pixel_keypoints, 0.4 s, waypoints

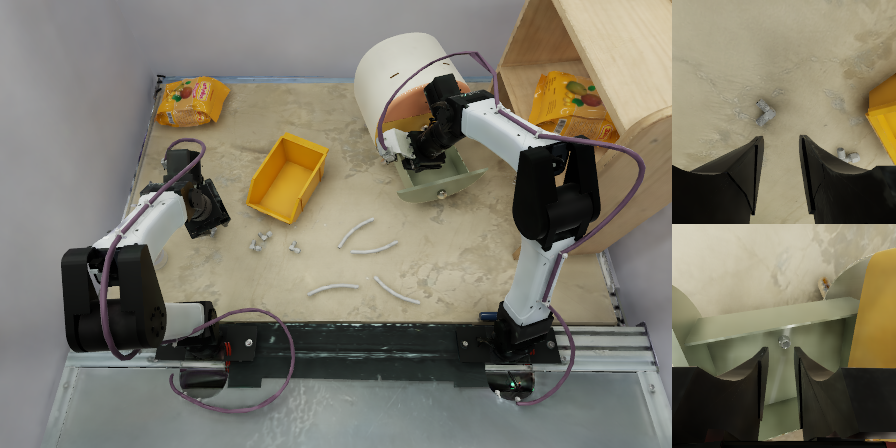R 185 -142 968, -44 29 85, -22 -95 21, 25. L -276 -1 936, -9 4 100, 89 -46 10, 38. Camera 879, -1 -46 -89

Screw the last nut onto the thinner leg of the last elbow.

R611375499581423500576397500 L385485528385484521369518503
